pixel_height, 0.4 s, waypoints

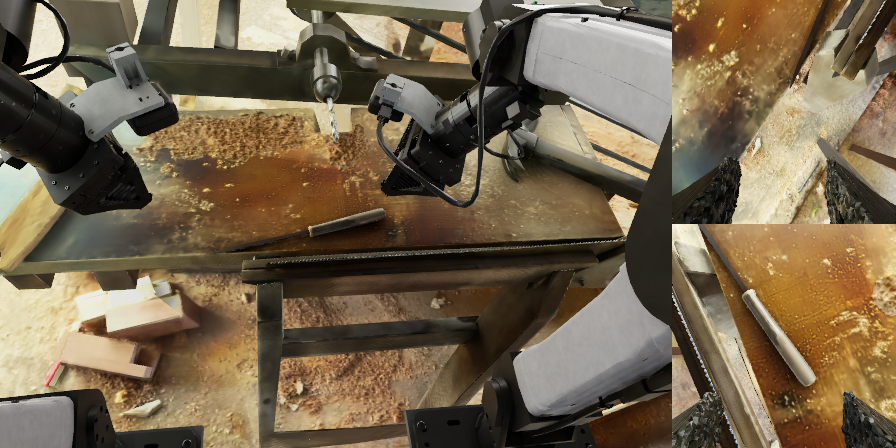R 100 454 401, -53 84 12, 31 6 95, 60. L -196 393 316, 31 92 25, 61 1 -79, 45. Camera 585, 4 82 57, 100 -5 0

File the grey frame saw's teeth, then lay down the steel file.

R360193086503459508492 L167208163500536497491
